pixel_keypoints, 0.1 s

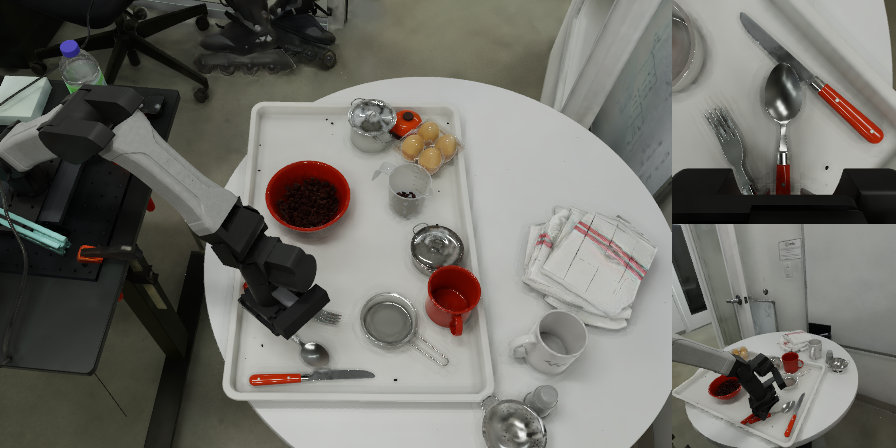R -113 157 1076, 23 70 68, -70 60 -38, 32. Camera 1030, 0 -52 -85

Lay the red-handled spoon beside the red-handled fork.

R418572503452625499433652501
